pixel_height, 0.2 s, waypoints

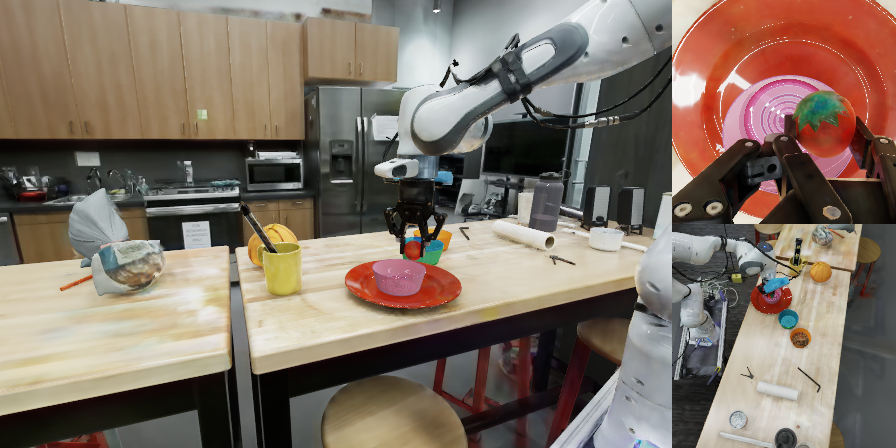R 171 239 703, -1 100 1, 88 1 -48, 42. Camera 330, 0 24 97, 100 1 0

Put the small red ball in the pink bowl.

R400262068499504498459
